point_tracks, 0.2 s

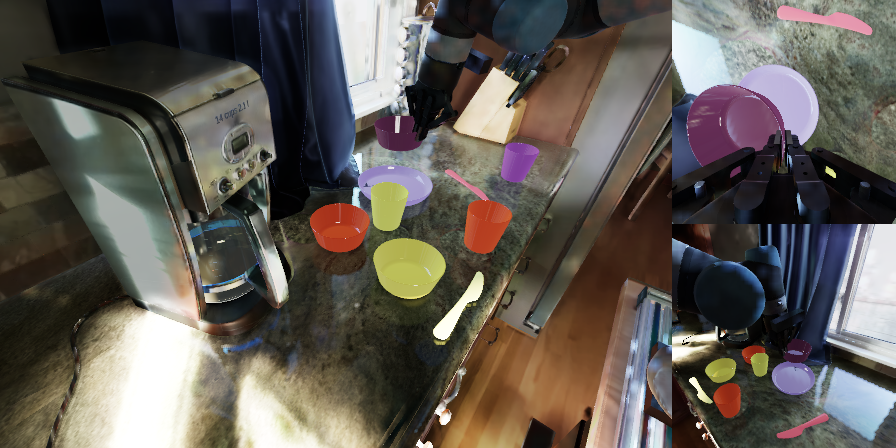R 178 -195 687, -10 67 74, 54 66 -52, 3. Camera 429, -1 -80 -60
0: (439.0, 74.7, 0.599)
1: (416.4, 128.9, 0.693)
2: (423.8, 134.5, 0.681)

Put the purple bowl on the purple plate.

0: (437.1, 89.1, 0.613)
1: (415.4, 140.6, 0.707)
2: (421.6, 145.6, 0.696)
